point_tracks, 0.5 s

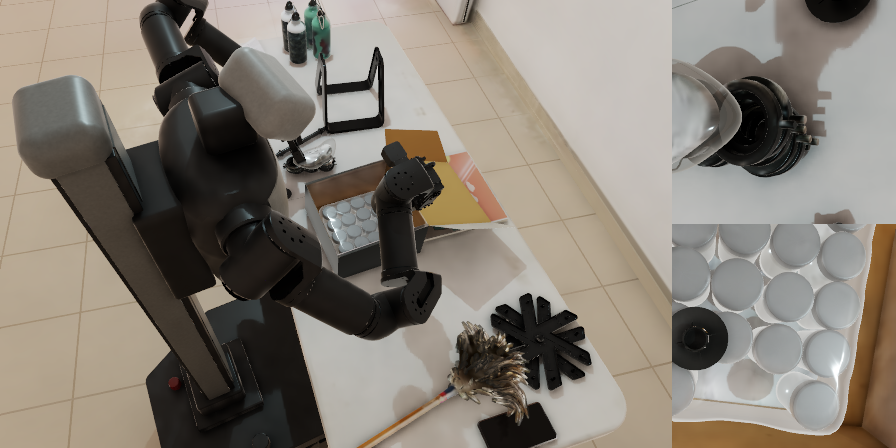R 161 -16 1338, -14 33 93, 86 -42 28, 9. L -105 -227 1601, 34 50 80, -18 -80 58, 88. Camera 1242, 0 -59 -81
0: (407.4, 201.9, 1.226)
1: (390.7, 220.5, 1.334)
2: (399.5, 216.1, 1.342)
10: (288.6, 130.3, 1.505)
11: (301.5, 142.7, 1.632)
12: (306.2, 166.5, 1.569)

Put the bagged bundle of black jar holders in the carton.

0: (408.4, 251.6, 1.179)
1: (398.9, 237.5, 1.296)
2: (406.5, 237.6, 1.295)
10: (293.5, 135.9, 1.532)
11: (306.7, 152.3, 1.647)
12: (309.6, 167.0, 1.607)
